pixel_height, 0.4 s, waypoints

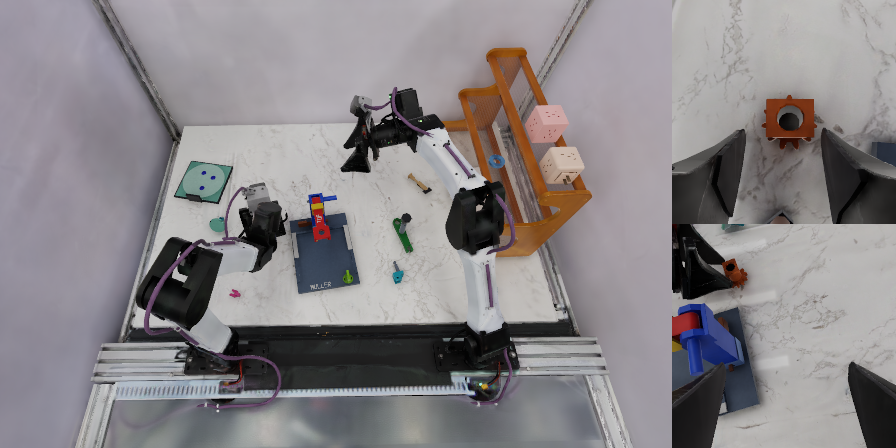R 19 756 647, -94 34 4, 9 13 99, 85. L -217 917 534, -23 53 82, 96 0 27, 53. Camera 953, -1 87 50, 100 1 0

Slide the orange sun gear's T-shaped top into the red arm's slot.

R346155197500500500501 L265218045503501500501
